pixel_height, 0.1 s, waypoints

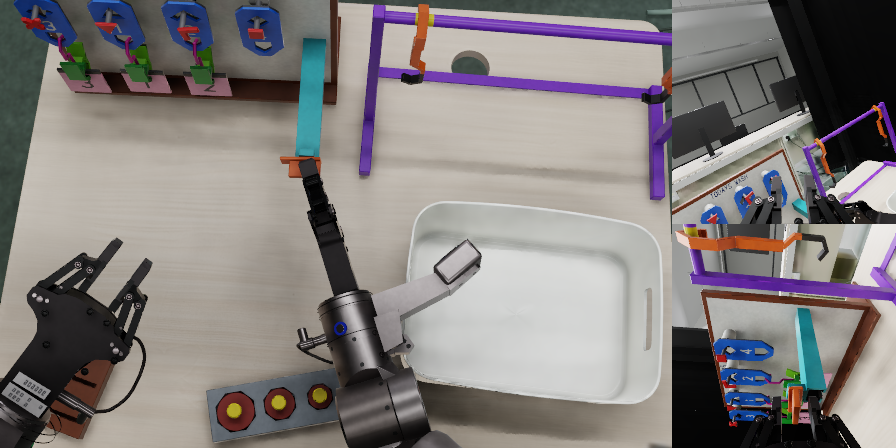R -27 835 301, -29 3 96, 9 100 0, 25. L -167 637 157, 61 -26 75, 79 33 -52, 21. Camera 975, 0 96 28, 100 0 0

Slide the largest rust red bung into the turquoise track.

R318202141500500499501 L125263338500500500501
